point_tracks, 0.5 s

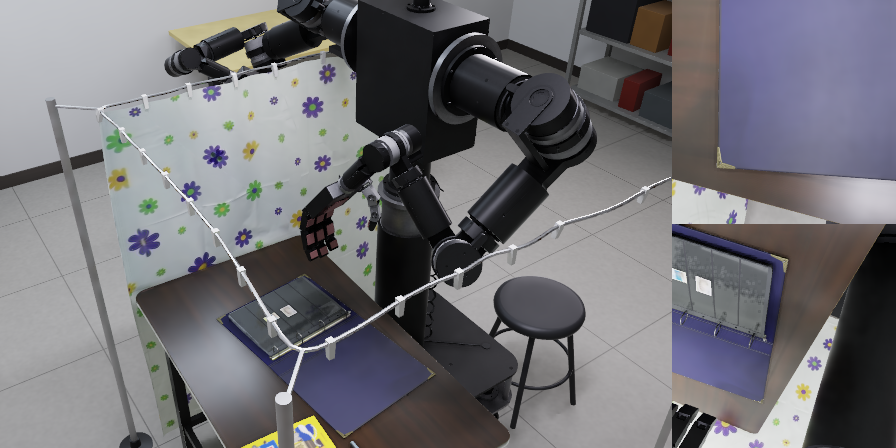R -249 -314 2292, 0 81 59, 97 15 -20, 117, tips -37 85 167, 68 210 227, 66 238 202, 64 257 169. L 63 28 1832, 56 21 80, 61 -76 -23, 117, tips -32 -93 162, 53 -217 211, 47 -243 186, 44 -261 153. Camera 1386, 0 -83 -56
0: (257.1, 93.4, 2.222)
1: (239.8, 124.8, 2.306)
2: (279.6, 129.9, 2.278)
3: (-0.037, 0.085, 0.167)
4: (0.068, 0.210, 0.227)
5: (0.066, 0.238, 0.202)
6: (0.064, 0.257, 0.169)
10: (334.1, 225.1, 1.736)
11: (376.6, 214.7, 1.816)
12: (344.1, 254.5, 1.848)
13: (-0.032, -0.093, 0.162)
14: (0.053, -0.217, 0.211)
15: (0.047, -0.243, 0.186)
16: (0.044, -0.261, 0.153)

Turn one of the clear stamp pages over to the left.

6: (0.063, 0.257, 0.169)
10: (317.7, 225.4, 1.770)
11: (362.2, 218.1, 1.845)
12: (326.7, 252.3, 1.886)
